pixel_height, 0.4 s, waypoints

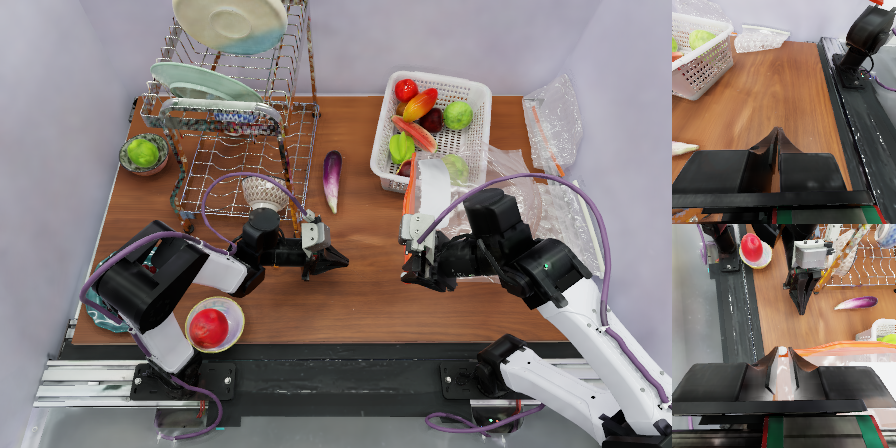R 127 721 311, -80 58 16, 14 -8 99, 16. L 22 866 399, 98 19 8, 9 -3 -100, 0. Camera 954, 1 87 49, 100 -1 0

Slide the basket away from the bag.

R401312126490490495484 L344260092501502499500
